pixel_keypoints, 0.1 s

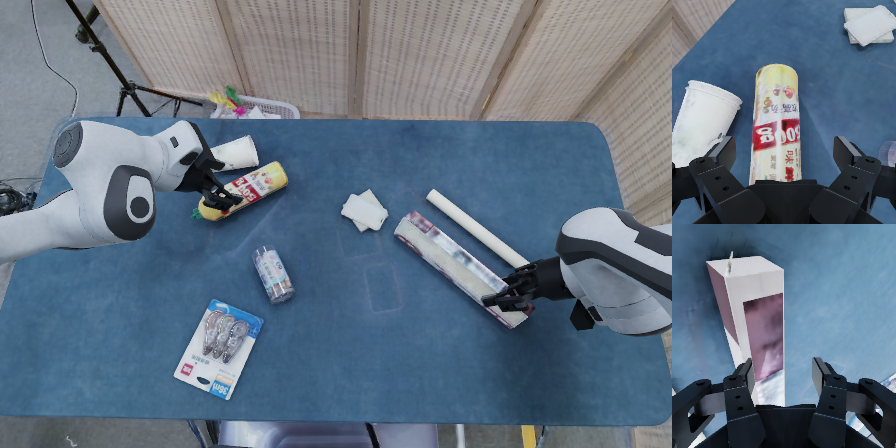R 315 134 808, -55 32 77, -62 46 -64, 50. L -224 -87 860, 46 7 88, 50 80 -33, 85. Camera 877, 0 -37 -93

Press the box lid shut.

R718566498671574504655607504 L350423500
